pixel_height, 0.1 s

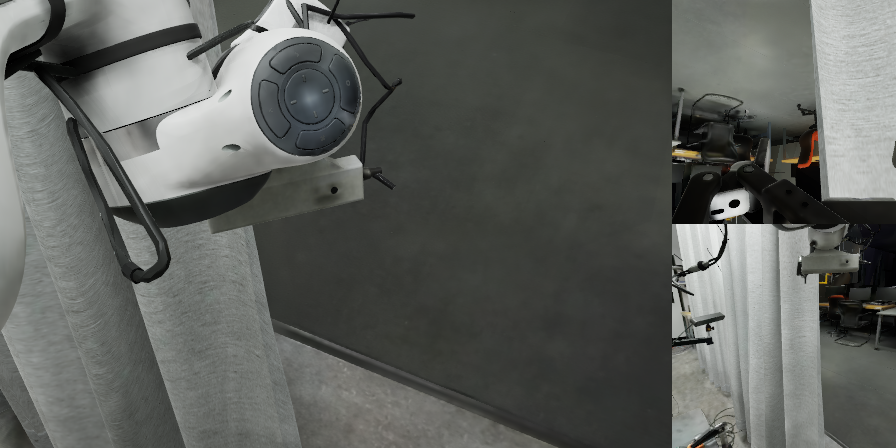R -108 471 608, -27 60 76, -94 -1 -33, 86. Camera 916, 0 73 68, 100 0 0

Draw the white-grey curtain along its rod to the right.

R230084451503500499500
